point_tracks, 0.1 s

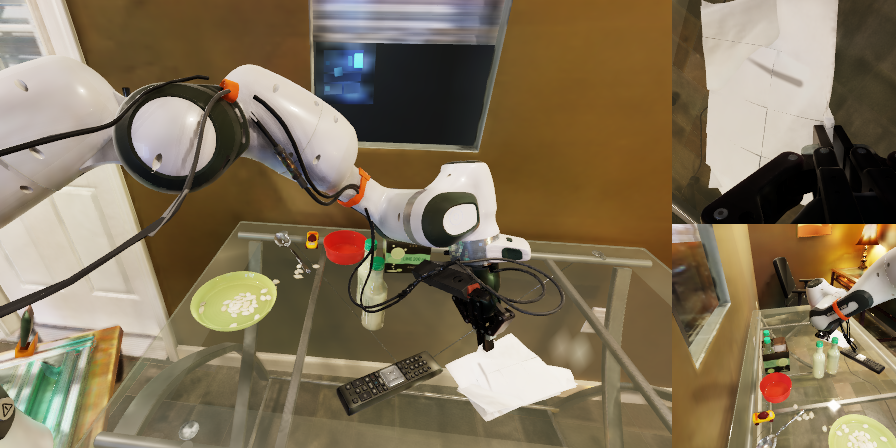R 286 227 653, 18 97 18, -38 -10 92, 9. Camera 546, 1 -87 -50
0: (478.4, 283.6, 0.632)
1: (491.0, 345.2, 0.640)
2: (479.4, 339.0, 0.667)

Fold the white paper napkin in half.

0: (478.5, 283.5, 0.631)
1: (494.8, 347.1, 0.632)
2: (476.1, 337.0, 0.674)
